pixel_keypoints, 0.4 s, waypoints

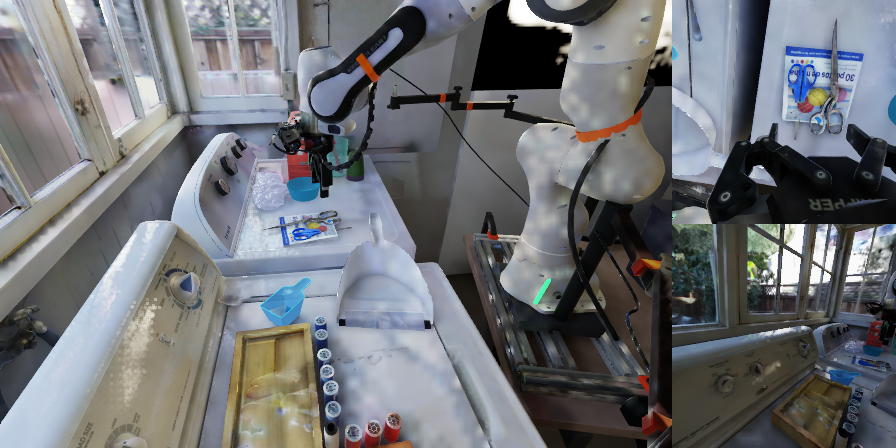R -44 -93 906, -1 84 54, -31 -52 80, 88. Camera 558, 0 -84 -54

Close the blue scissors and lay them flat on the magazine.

R484386499490461502481438496
